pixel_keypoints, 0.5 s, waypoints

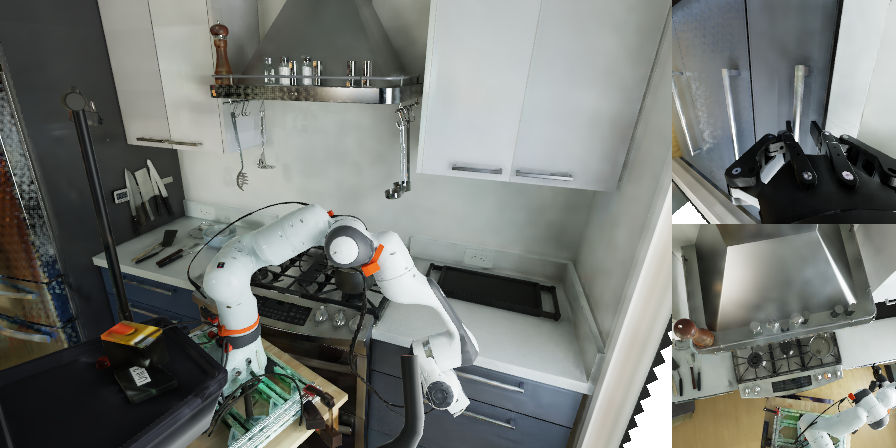R 363 482 1274, 30 16 94, 19 -98 10, 34. Camera 857, 0 -93 -38

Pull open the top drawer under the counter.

R609731501611725501612715498
